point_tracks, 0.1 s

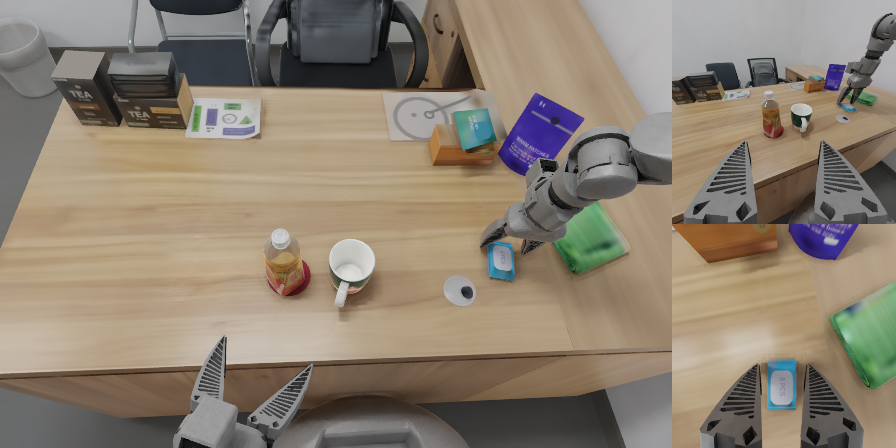R 358 45 866, -3 39 92, 99 15 -4, 79. L -102 193 582, 22 -43 88, 96 27 -10, 119. Camera 773, 6 -51 -86
0: (530.1, 223.1, 0.756)
1: (480.6, 241.6, 0.868)
2: (527.2, 248.7, 0.865)
10: (226.9, 432.4, 0.477)
11: (311.1, 374.1, 0.575)
12: (219.7, 344.0, 0.589)

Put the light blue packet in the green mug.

0: (528.5, 221.3, 0.759)
1: (479.0, 239.6, 0.872)
2: (525.9, 246.8, 0.868)
10: (226.9, 432.3, 0.477)
11: (311.2, 374.1, 0.575)
12: (219.5, 343.9, 0.589)
